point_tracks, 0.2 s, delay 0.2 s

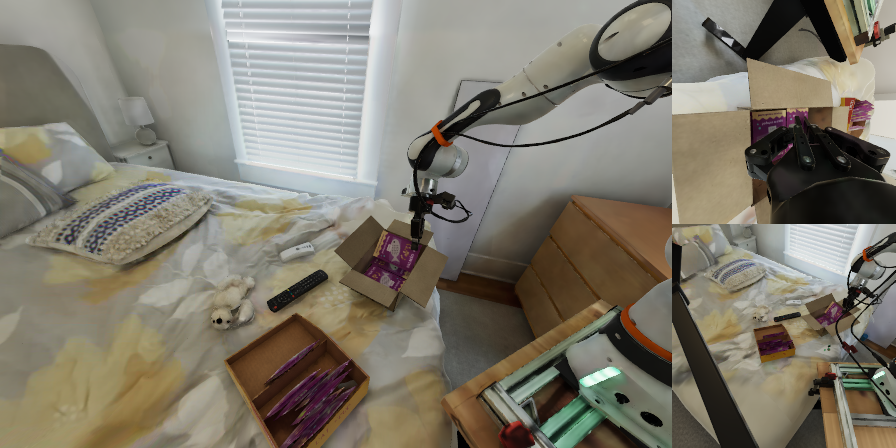R 260 74 805, -15 99 -5, -44 -11 -89, 9. Camera 624, 4 -83 -56
0: (420.1, 210.6, 0.811)
1: (415.8, 246.7, 0.818)
2: (414.4, 246.5, 0.792)

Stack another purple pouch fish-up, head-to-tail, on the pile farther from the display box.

0: (416.9, 216.1, 0.828)
1: (413.3, 251.5, 0.831)
2: (412.4, 251.5, 0.812)
